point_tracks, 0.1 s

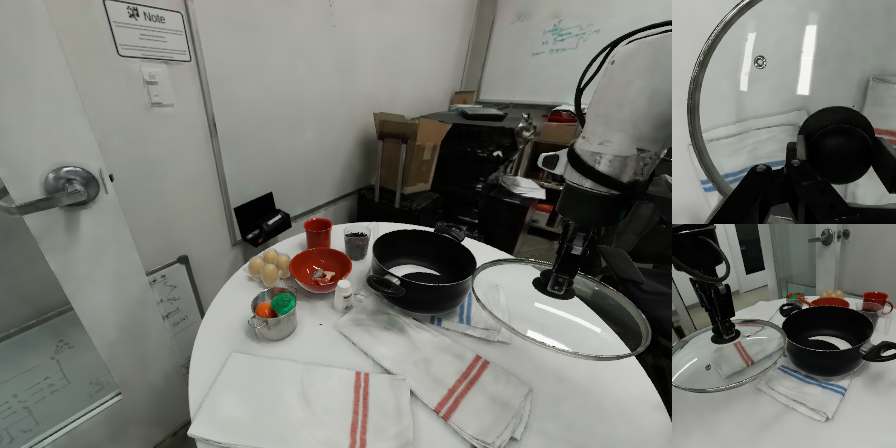R 366 91 467, 2 89 45, -63 36 -69, 47. Camera 480, 1 -89 -46
0: (584.6, 213.0, 0.413)
1: (558.7, 269.5, 0.490)
2: (554.9, 289.2, 0.445)

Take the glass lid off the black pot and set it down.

0: (628.2, 195.4, 0.435)
1: (594.6, 256.8, 0.499)
2: (595.0, 263.3, 0.481)
